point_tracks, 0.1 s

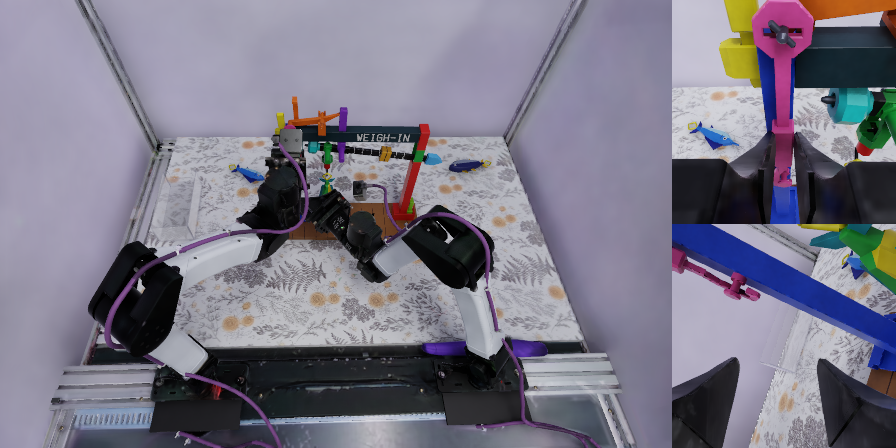R -83 -50 950, -62 -69 36, 29 23 93, 60. L -100 -149 866, -1 -83 56, 100 1 3, 14. Camera 899, 2 -57 -82
0: (332.5, 238.2, 0.906)
1: (296.3, 199.1, 0.912)
2: (308.2, 208.3, 0.987)
10: (288.5, 200.1, 0.798)
11: (299.5, 158.1, 0.866)
12: (284.2, 157.8, 0.865)

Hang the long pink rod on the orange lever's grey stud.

0: (332.5, 238.2, 0.906)
1: (296.3, 199.2, 0.912)
2: (308.2, 208.3, 0.987)
10: (287.9, 196.7, 0.789)
11: (295.9, 154.2, 0.856)
12: (286.9, 154.1, 0.856)
